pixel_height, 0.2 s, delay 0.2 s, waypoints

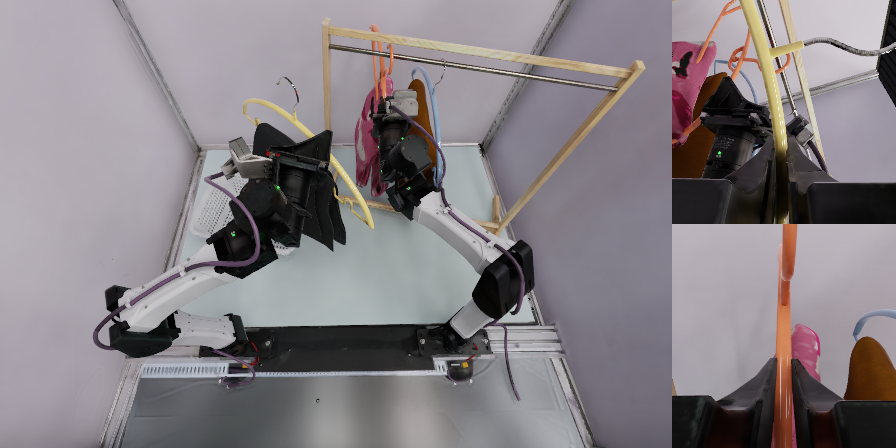R 112 488 622, -5 -37 93, 100 -1 5, 10. L -25 405 416, 13 -17 98, 21 -96 -20, 6. Camera 958, 0 86 51, 100 0 0

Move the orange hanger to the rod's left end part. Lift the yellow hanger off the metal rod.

R383105461488498500490 L322138553501500499494
